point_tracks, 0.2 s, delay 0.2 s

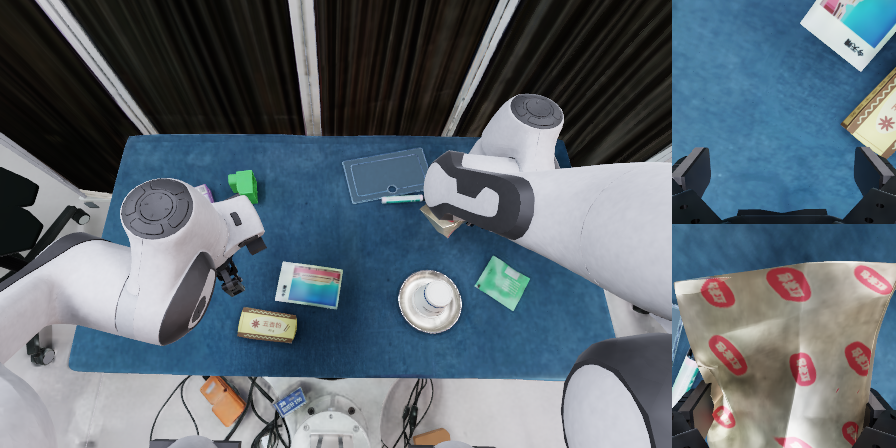R 266 -38 818, -1 35 94, 51 81 -29, 75. L -204 66 704, -7 25 97, 48 86 -19, 85. Camera 861, 0 -37 -93
0: (480.2, 180.6, 0.706)
1: (446.6, 188.9, 0.832)
2: (473.6, 224.0, 0.804)
10: (209.2, 247.2, 0.588)
11: (237.9, 285.0, 0.694)
12: (213.6, 235.3, 0.714)

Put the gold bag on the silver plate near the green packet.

0: (519.4, 170.4, 0.712)
1: (480.2, 180.7, 0.839)
2: (508.4, 215.0, 0.810)
10: (209.2, 247.5, 0.588)
11: (237.8, 285.1, 0.694)
12: (213.5, 235.4, 0.713)
